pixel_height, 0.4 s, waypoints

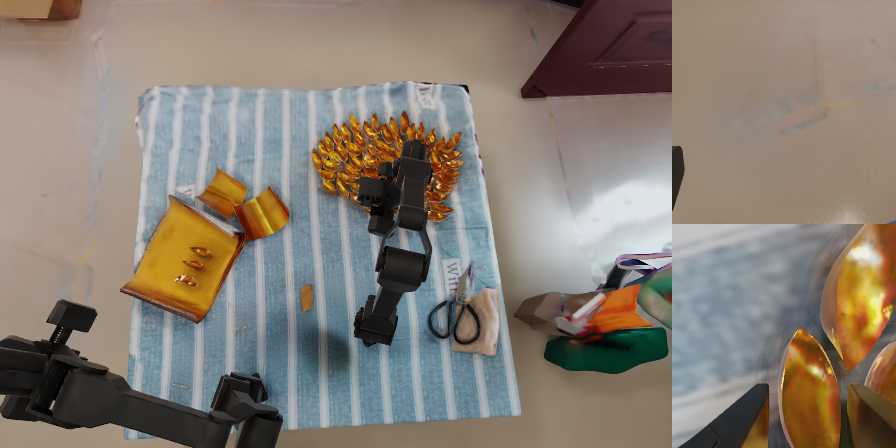R 99 1031 337, -35 94 3, 19 4 98, 27. L -516 761 -10, -72 64 26, 34 1 94, 86. Camera 1062, 0 96 27, 100 0 0

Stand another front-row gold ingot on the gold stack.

R374207030500500500489 L042347301500500500500
